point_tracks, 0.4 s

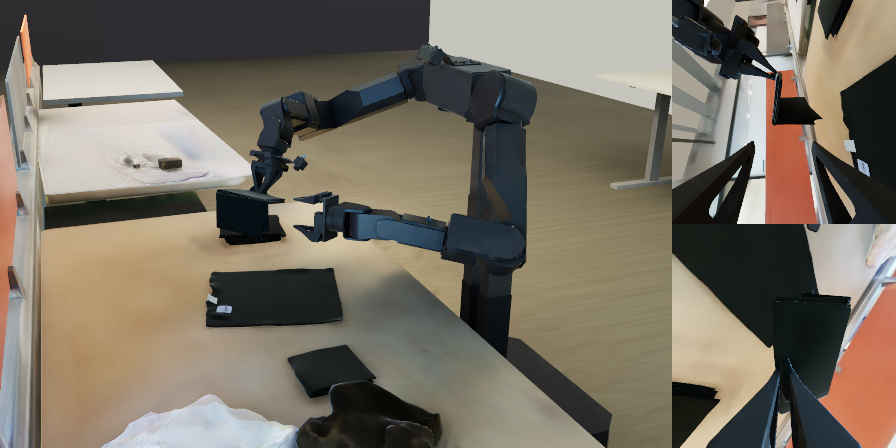R -192 -82 1932, -27 94 -20, -39 -30 -87, 9. L -88 -26 1811, -88 -15 46, -3 97 26, 63. Camera 802, 0 -94 -34
0: (273.5, 147.7, 1.956)
1: (262.7, 193.4, 1.944)
2: (257.2, 189.6, 1.919)
10: (343.2, 220.2, 1.756)
11: (298.5, 229.9, 1.822)
12: (299.0, 195.8, 1.801)

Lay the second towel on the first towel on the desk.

0: (272.0, 150.8, 1.941)
1: (259.8, 196.1, 1.926)
2: (256.0, 193.4, 1.909)
10: (334.8, 218.5, 1.767)
11: (290.7, 228.0, 1.834)
12: (291.6, 193.7, 1.813)
